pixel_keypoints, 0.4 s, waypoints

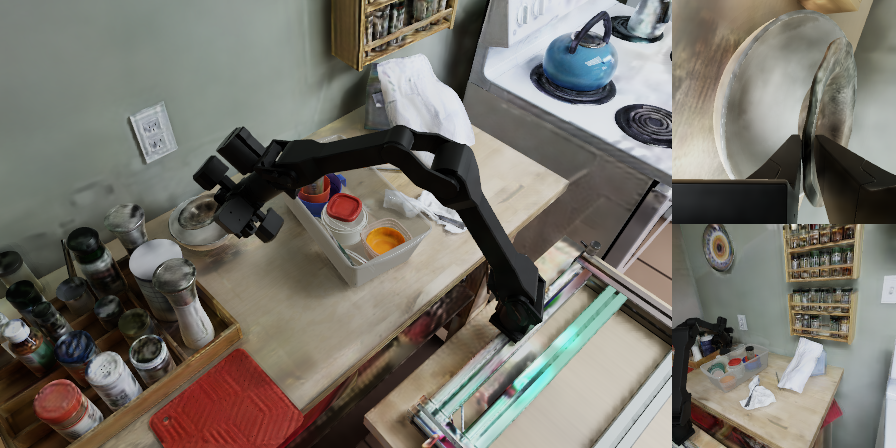R -225 -23 977, -66 31 68, -67 -66 -35, 6. Camera 815, 0 -66 -75

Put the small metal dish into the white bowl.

R418468532388503528382493530
